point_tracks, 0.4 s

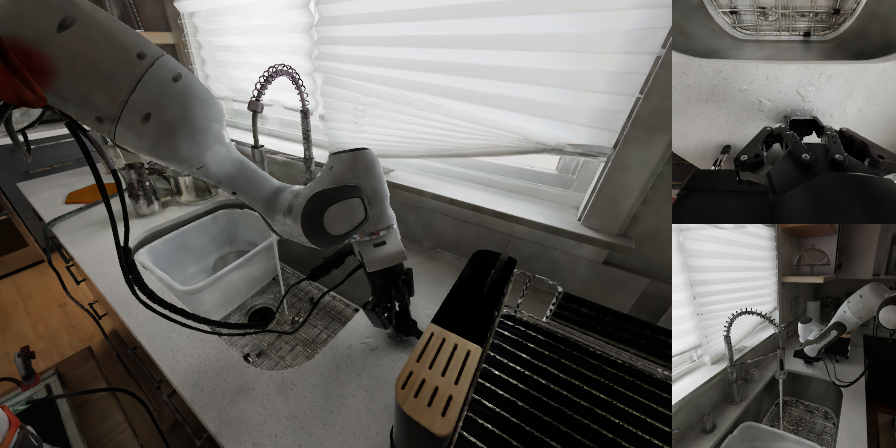R 124 196 565, 30 91 29, 64 -41 65, 43. Camera 479, -2 -85 -52
0: (384.6, 271.6, 0.530)
1: (391.6, 336.0, 0.544)
2: (407.8, 315.1, 0.585)

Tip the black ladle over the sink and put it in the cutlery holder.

0: (372.7, 264.2, 0.543)
1: (385.2, 320.9, 0.569)
2: (391.4, 313.6, 0.585)
